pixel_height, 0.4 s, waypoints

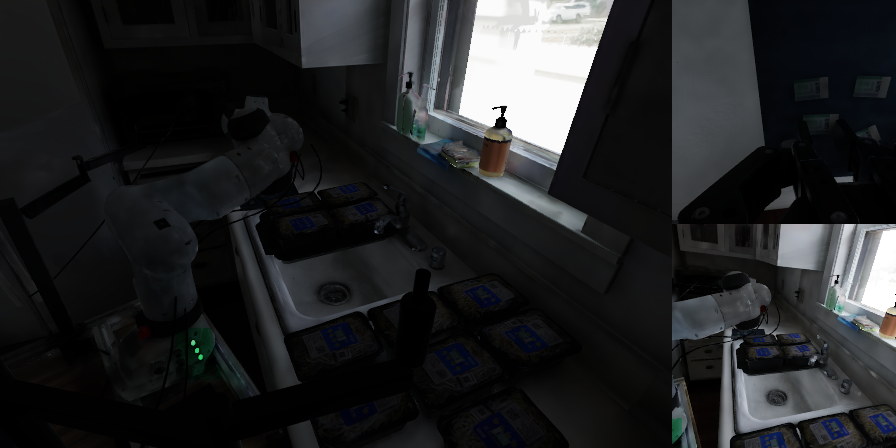R -326 639 1317, -14 99 -2, 26 1 -97, 24. Camera 673, 0 53 85, 100 0 0

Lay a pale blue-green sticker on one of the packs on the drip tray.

R285175108500493495476
